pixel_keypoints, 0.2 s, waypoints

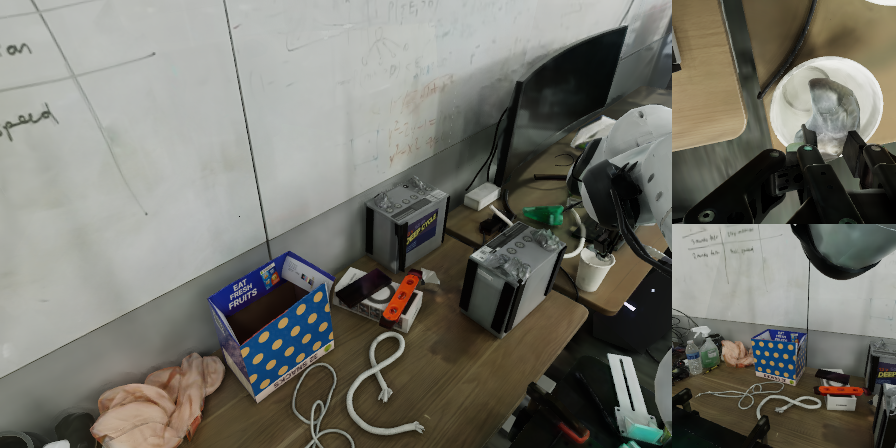R 735 79 1115, 9 76 65, 85 -40 34, 25. Camera 888, -4 -81 -59

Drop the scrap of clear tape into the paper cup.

R782493502763544508768539500
